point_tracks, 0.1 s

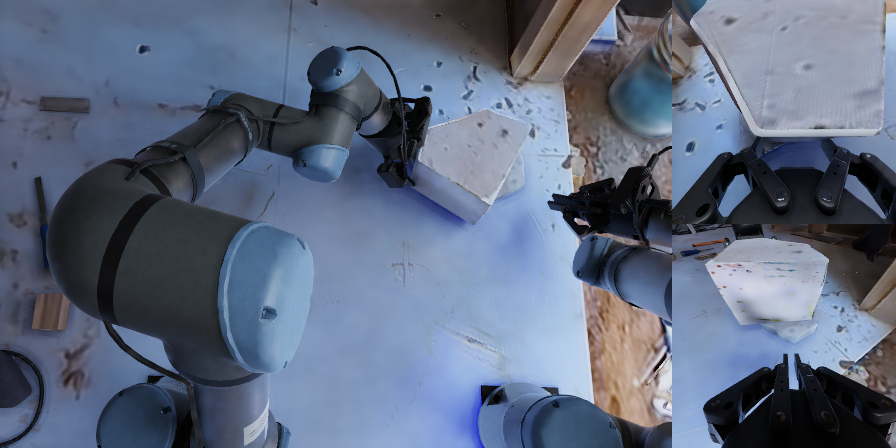R 416 -41 967, -60 -21 77, 57 -79 23, 12. L 156 -117 1002, 54 37 76, -26 93 -27, 88. Camera 973, -1 -29 -96
0: (623.3, 215.1, 0.874)
1: (553.3, 209.0, 0.963)
2: (561.3, 195.9, 0.970)
10: (387.7, 132.6, 0.911)
11: (410.1, 188.8, 0.987)
12: (422.1, 139.4, 1.016)

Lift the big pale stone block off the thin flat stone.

0: (623.2, 215.1, 0.874)
1: (553.3, 209.0, 0.963)
2: (561.3, 195.8, 0.970)
10: (394.2, 132.3, 0.910)
11: (415.5, 189.0, 0.986)
12: (428.3, 139.7, 1.015)
